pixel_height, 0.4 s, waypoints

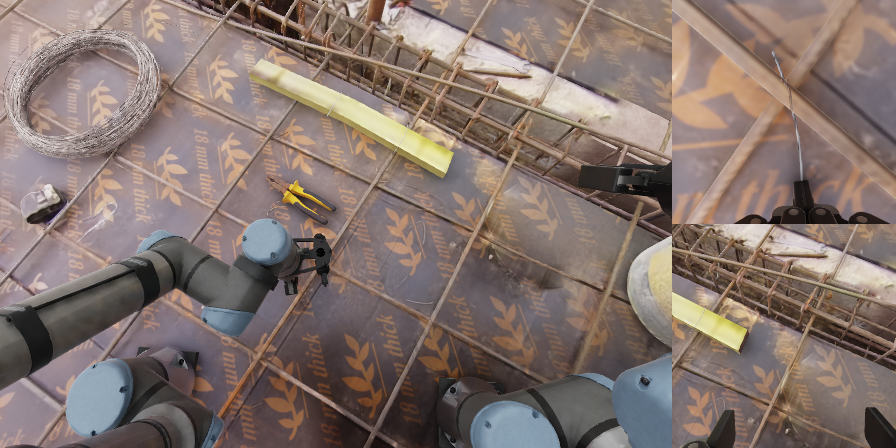R 362 448 202, 5 87 49, 100 -1 -8, 88. L -127 861 143, 0 100 0, 14 0 -99, 1. Camera 877, -3 96 29, 100 3 0

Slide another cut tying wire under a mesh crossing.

L303268015500500500499
